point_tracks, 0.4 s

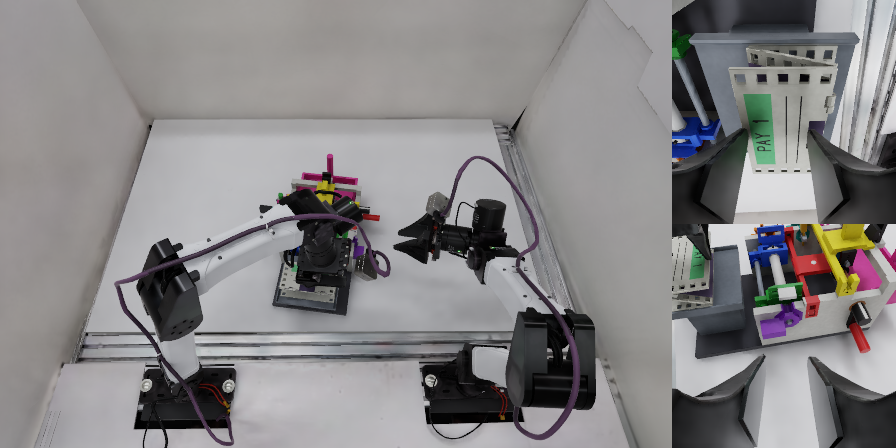R 145 33 903, -94 -16 31, 30 -81 51, 32. L -50 107 883, 13 53 84, -14 85 -51, 50. Camera 946, 0 -53 -85
0: (456.7, 248.4, 0.866)
1: (398.5, 248.6, 0.889)
2: (403.7, 229.2, 0.916)
10: (302.1, 246.4, 0.783)
11: (310.4, 287.9, 0.865)
12: (315.8, 258.6, 0.901)

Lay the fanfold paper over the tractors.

0: (456.7, 248.4, 0.866)
1: (398.4, 248.7, 0.889)
2: (403.7, 229.1, 0.916)
10: (302.6, 243.5, 0.780)
11: (311.3, 284.4, 0.864)
12: (316.2, 258.0, 0.897)
